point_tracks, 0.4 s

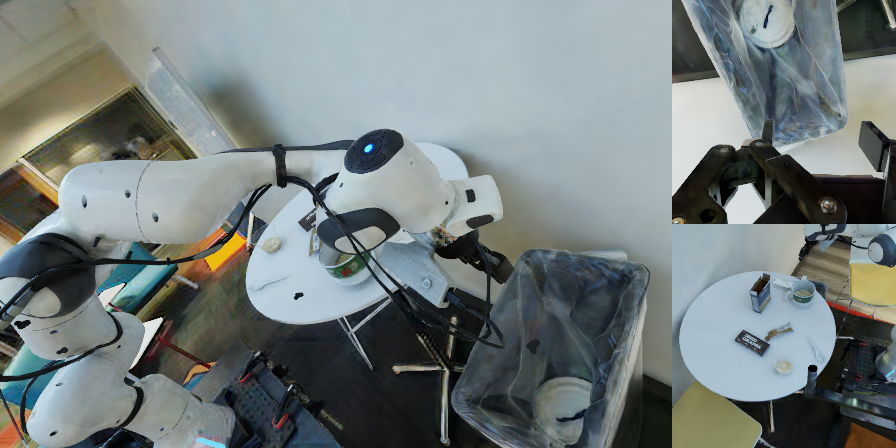R 261 77 575, 65 48 59, -47 -36 81, 69. Camera 509, -50 -70 -50
0: (454.4, 236.7, 0.504)
1: (506.4, 280.3, 0.539)
2: (464.1, 256.7, 0.610)

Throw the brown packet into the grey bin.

0: (386.8, 212.5, 0.533)
1: (439.9, 255.7, 0.569)
2: (403.1, 241.6, 0.639)
